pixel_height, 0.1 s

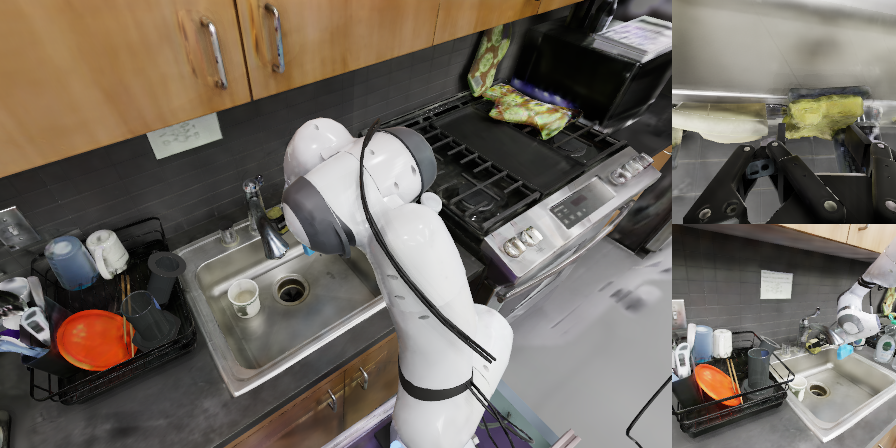R -170 812 808, -59 62 52, -68 -5 -73, 62. Camera 972, 0 72 69, 100 0 0

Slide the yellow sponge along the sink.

R281219157498497501506
